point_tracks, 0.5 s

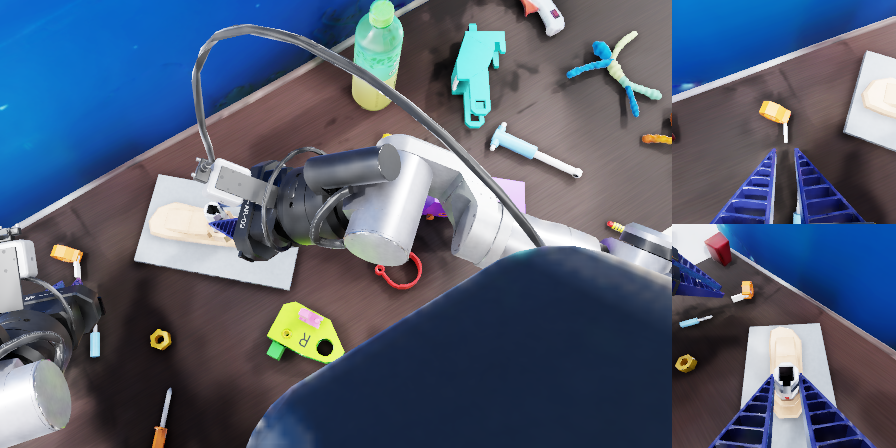R -153 -13 831, -79 4 62, 19 -94 30, 25. L -349 79 843, -13 -38 91, 98 -19 6, 21. Camera 878, 0 -29 -96
0: (285.7, 208.9, 0.757)
1: (212.9, 230.4, 0.825)
2: (221.4, 197.7, 0.838)
10: (42.6, 333.5, 0.733)
11: (84.5, 281.1, 0.844)
12: (53.2, 287.2, 0.841)

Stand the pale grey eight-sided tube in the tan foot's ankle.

0: (287.1, 210.6, 0.764)
1: (215.6, 221.7, 0.833)
2: (219.4, 207.4, 0.839)
10: (42.9, 333.7, 0.733)
11: (84.6, 281.2, 0.844)
12: (53.4, 287.3, 0.841)
